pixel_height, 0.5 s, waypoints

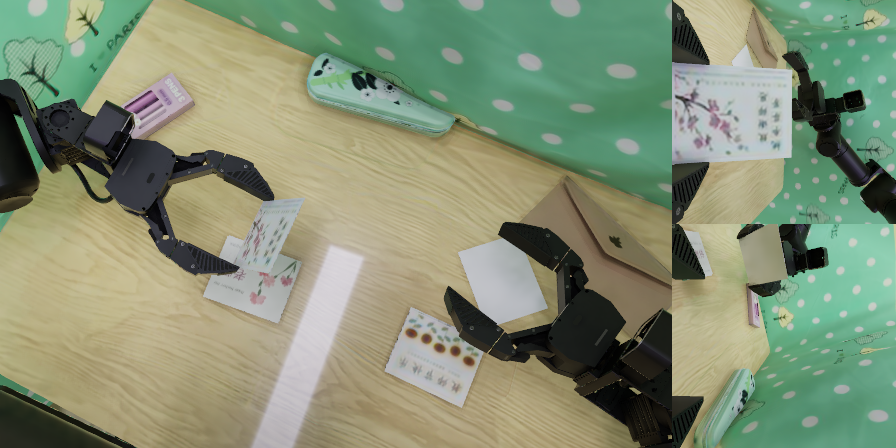R 151 635 131, -74 19 65, 68 15 72, 102. L -92 648 154, 88 24 -40, -41 -2 -91, 88. Camera 765, 0 97 25, 100 0 0

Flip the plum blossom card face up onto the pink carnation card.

R502271067472516476501 L237257060515498535489
